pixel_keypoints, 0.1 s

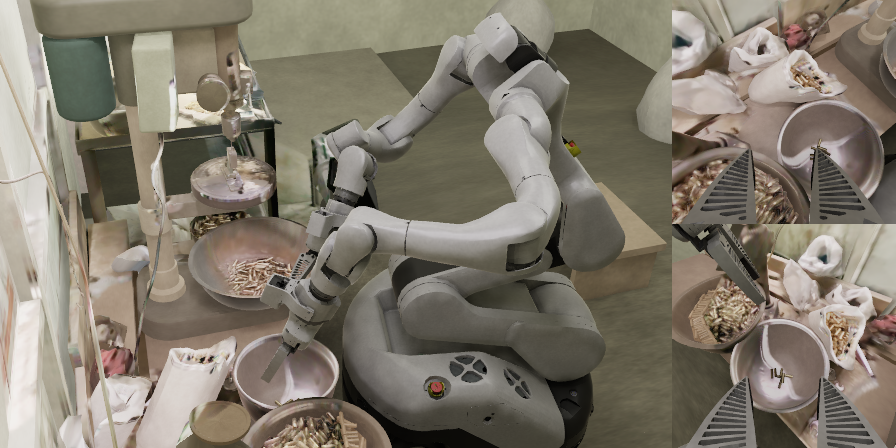R -66 177 1819, -34 94 -2, -85 -30 44, 88. L -124 283 1643, -40 67 62, 33 -53 78, 78. Camera 1433, 0 -83 -56

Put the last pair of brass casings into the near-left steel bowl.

R488541501492627500450602502 L462654500450681502430731499
